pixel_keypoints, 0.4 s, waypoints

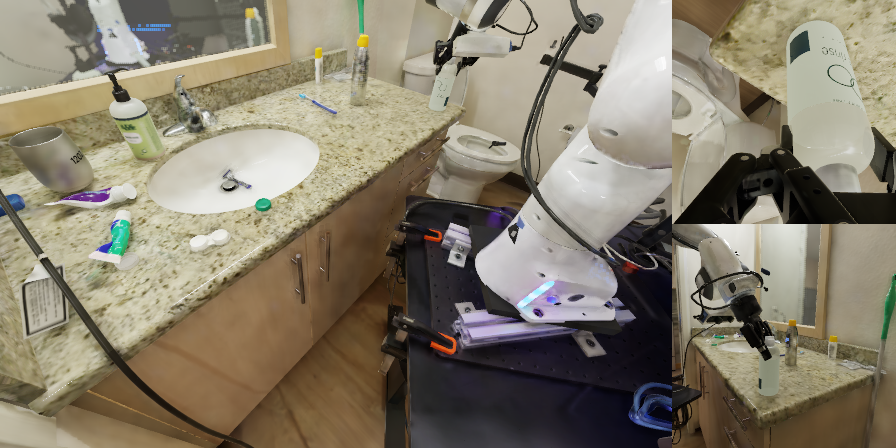R 348 -477 844, -3 24 97, -100 -3 -2, 55. Camera 369, 4 -70 -71

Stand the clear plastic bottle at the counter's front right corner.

R629222500627275500593272500
